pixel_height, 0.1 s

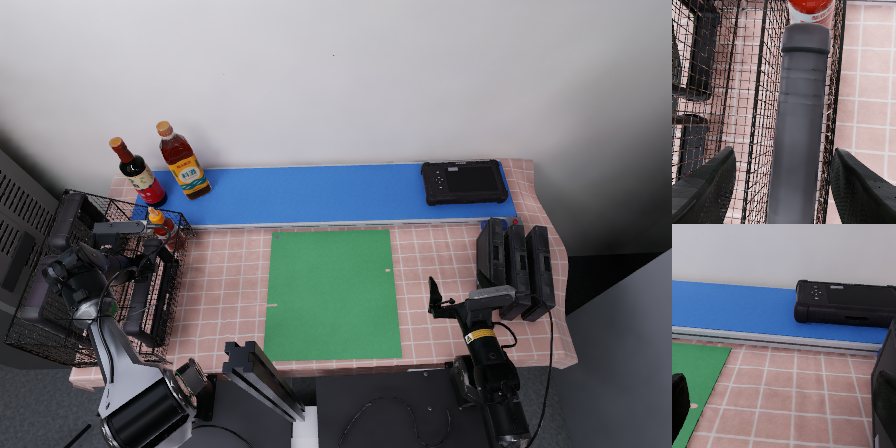R 243 801 336, -12 25 96, 99 -3 13, 100. L -442 740 338, -16 91 39, 99 13 10, 52. Camera 965, -2 86 51, 100 2 0

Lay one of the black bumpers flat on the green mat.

R456280164 L131276218498505498501
